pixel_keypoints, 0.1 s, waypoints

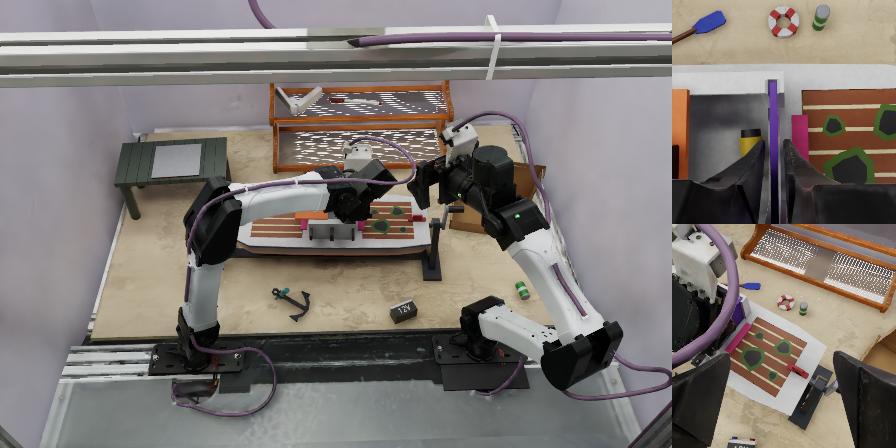R 189 -96 1206, -50 -47 73, 86 -38 34, 87. L 36 -37 1364, 1 -18 98, 100 3 0, 15. Camera 1172, 0 -66 -75

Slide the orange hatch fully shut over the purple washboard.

R631469500571443500613415500 L516485496525470496507471496
